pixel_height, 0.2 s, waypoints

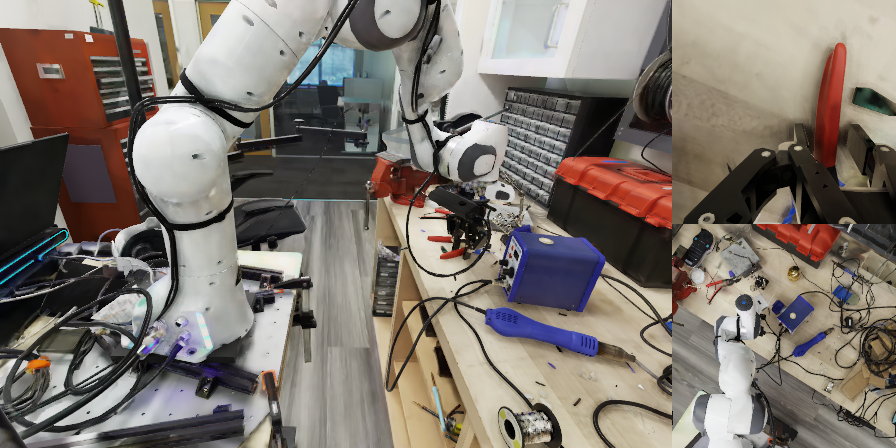R 358 453 772, -1 100 0, -41 0 91, 38. Camera 465, 1 44 90, 100 -3 0

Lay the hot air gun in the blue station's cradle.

R462247027500500500501
